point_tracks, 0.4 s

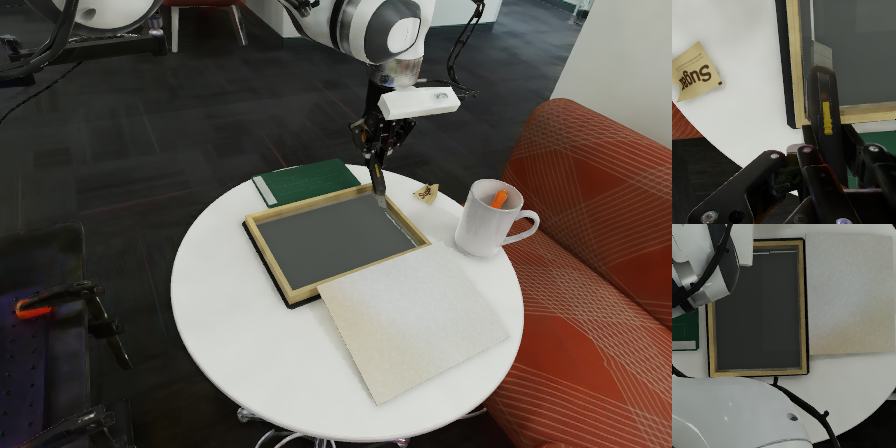R 78 -125 830, -9 74 67, -91 20 -35, 25. Camera 551, 9 -74 -67
0: (385.9, 104.2, 0.750)
1: (385.5, 159.0, 0.838)
2: (365.4, 162.5, 0.822)

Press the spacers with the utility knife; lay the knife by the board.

0: (390.5, 107.9, 0.737)
1: (384.4, 164.3, 0.820)
2: (374.7, 165.4, 0.814)
